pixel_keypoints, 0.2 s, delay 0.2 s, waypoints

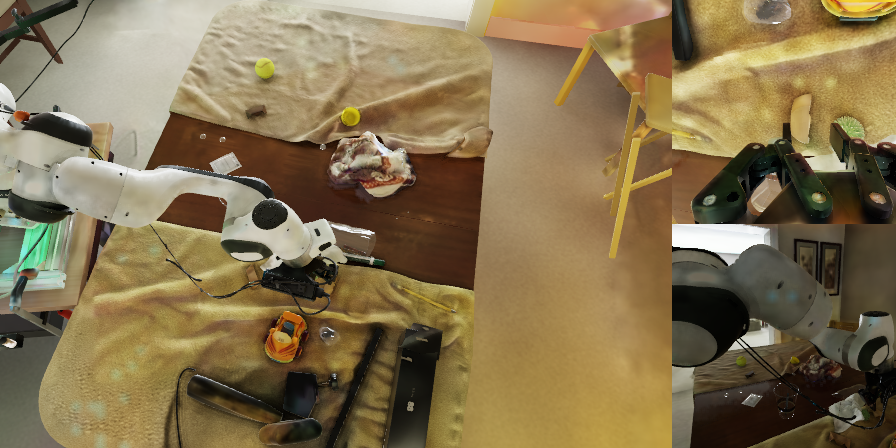R -36 137 1255, 28 46 84, -90 -18 40, 44. Camera 1252, 0 -46 -89

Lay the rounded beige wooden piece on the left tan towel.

R472551499498582500478575498
